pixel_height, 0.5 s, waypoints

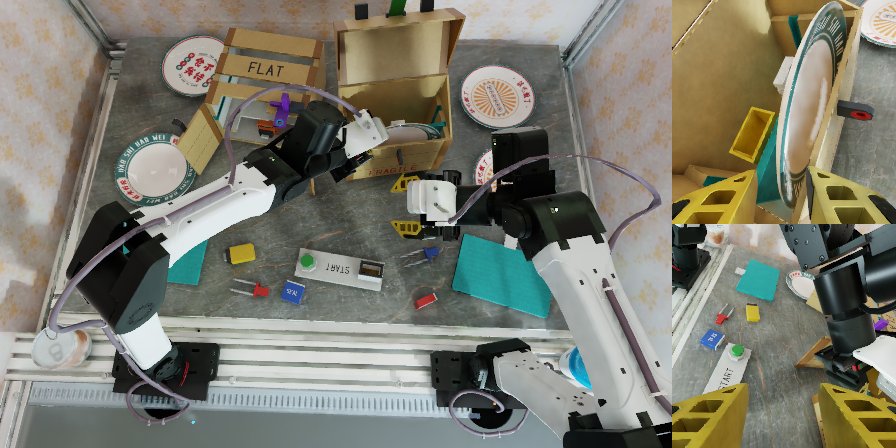R 91 586 223, -87 46 16, 0 -32 95, 43. L 42 692 400, 59 57 57, 50 31 -81, 30. Camera 844, -1 95 32, 100 1 0

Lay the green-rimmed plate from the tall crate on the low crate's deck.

R398207258500500500499 L363138158503500499499
